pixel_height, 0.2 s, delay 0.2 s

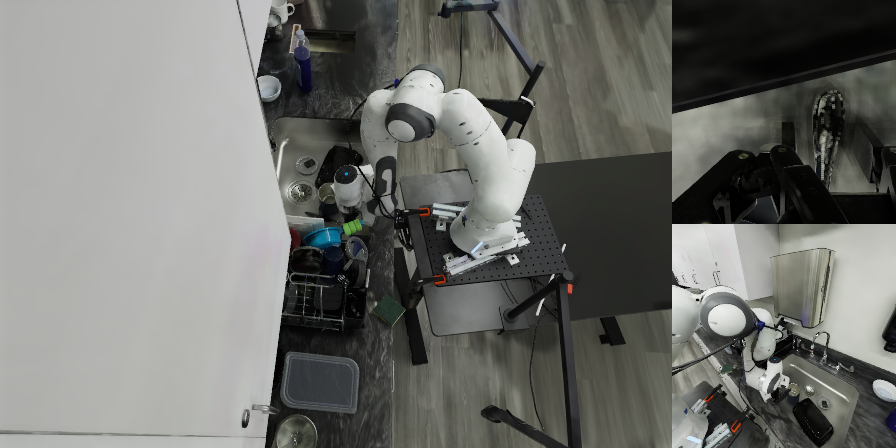R 59 1475 730, 8 100 -3, -32 0 -95, 42. Camera 1489, 0 89 45, 100 0 0

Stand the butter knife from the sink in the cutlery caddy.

R351226013500500500459
